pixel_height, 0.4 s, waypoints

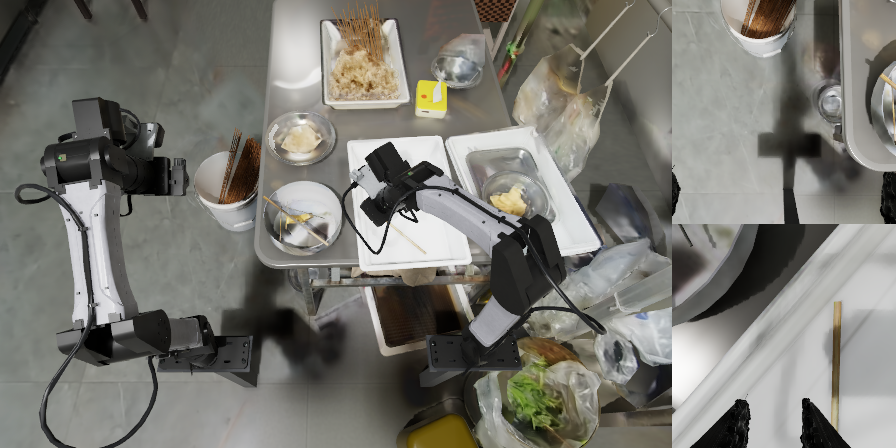R 90 839 479, -26 93 28, 71 -2 70, 26. L -339 645 435, 2 88 47, 100 -2 0, 94. Camera 952, 0 88 47, 100 0 0

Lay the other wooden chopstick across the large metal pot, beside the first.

R395214099501499504501 L162181307
